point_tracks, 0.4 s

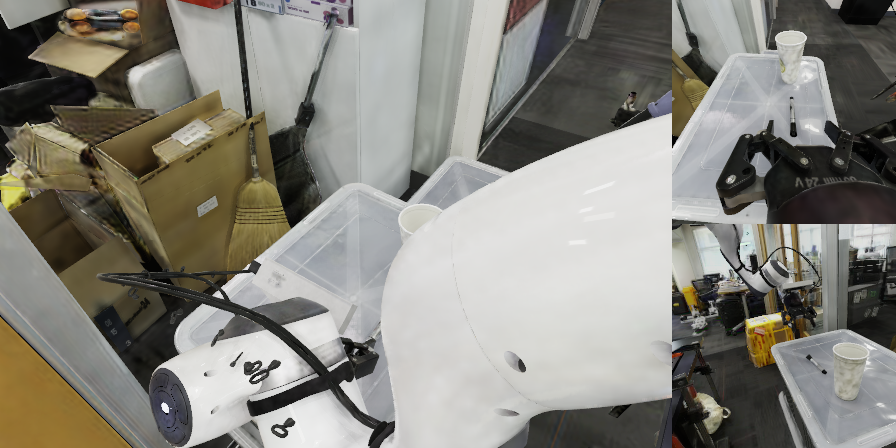R 17 163 692, 48 0 88, 82 37 -44, 88. Camera 729, -5 -71 -70
0: (305.3, 348.9, 0.586)
1: (318.9, 313.8, 0.716)
2: (377.2, 347.5, 0.668)

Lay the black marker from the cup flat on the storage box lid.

0: (310.7, 348.9, 0.585)
1: (323.3, 313.0, 0.715)
2: (382.0, 346.2, 0.667)
